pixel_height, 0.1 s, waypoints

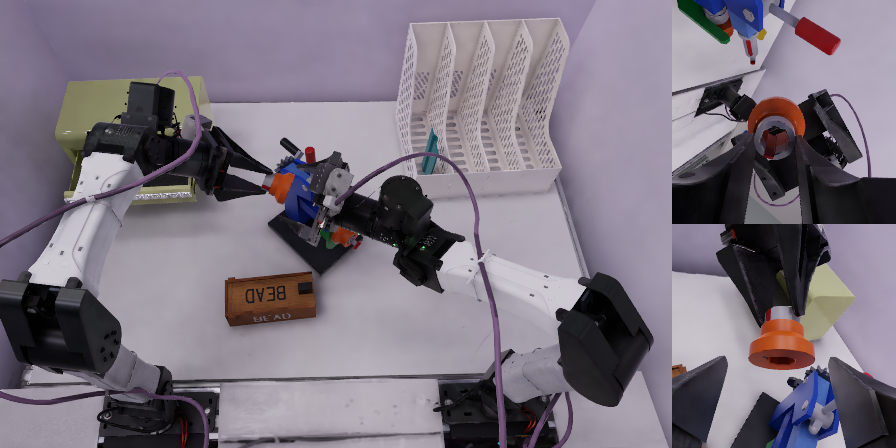R -55 663 448, -93 -3 37, 35 -40 85, 85. L -108 654 469, 81 54 25, 36 -78 51, 32. Camera 952, 2 86 51, 100 -2 0

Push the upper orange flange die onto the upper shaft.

R288189287498502498501 L261179298500501500485
